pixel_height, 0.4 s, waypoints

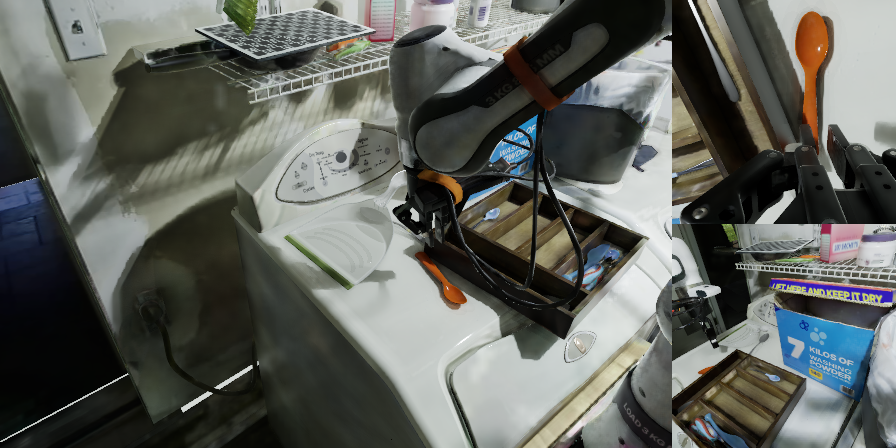R 170 463 608, 20 98 8, -93 21 -31, 17. Camera 557, 0 58 81, 100 0 0

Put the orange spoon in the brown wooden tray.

R433238091499500500501
